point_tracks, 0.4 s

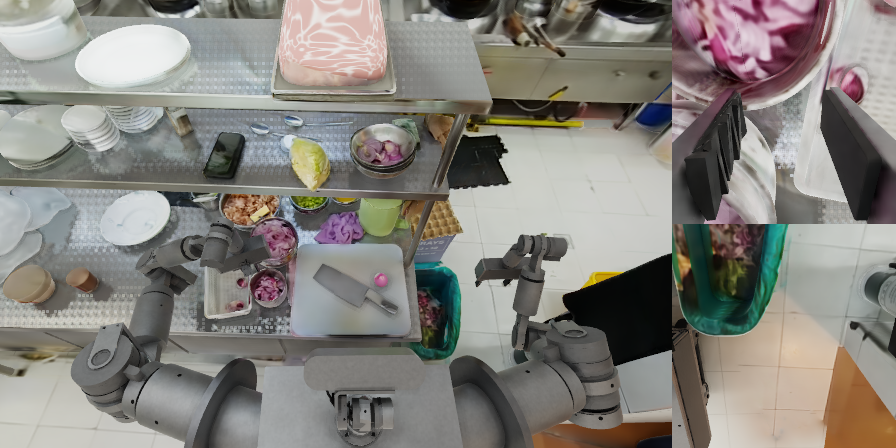R 577 219 1296, 5 53 84, 100 -4 -3, 96. L -279 155 1162, 5 51 86, -95 30 -12, 34. Camera 1184, 0 -55 -84
0: (503.0, 269.3, 1.195)
1: (475.7, 283.5, 1.298)
2: (507.3, 282.5, 1.295)
10: (241.9, 255.0, 1.059)
11: (244.2, 273.0, 1.159)
12: (260.0, 267.9, 1.165)

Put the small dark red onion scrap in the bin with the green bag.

10: (224.2, 253.4, 1.087)
11: (225.9, 273.7, 1.180)
12: (241.8, 271.3, 1.184)
